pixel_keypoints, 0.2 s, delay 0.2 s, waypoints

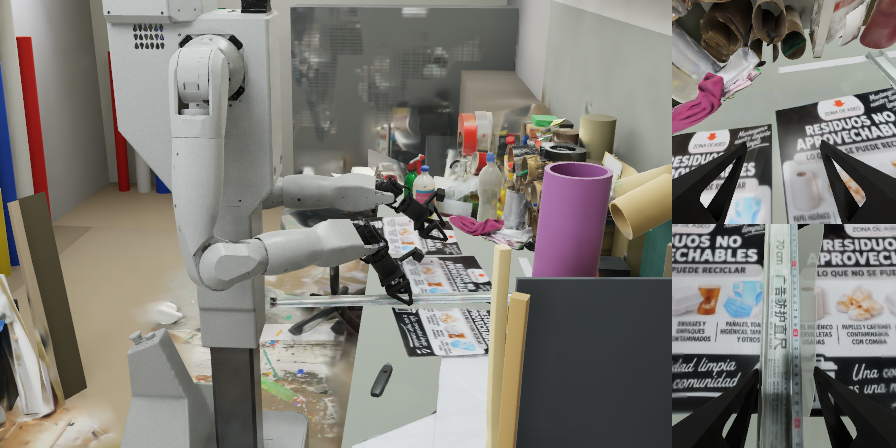R 192 198 1969, 55 77 31, 7 33 -94, 64. L 327 22 2219, 80 56 23, -8 48 -87, 89. Base. Head 0 52. Camera 878, 0 -94 -34

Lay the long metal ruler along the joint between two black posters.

R547557500567597502573618499 L576478500607524500605498500 B500500501
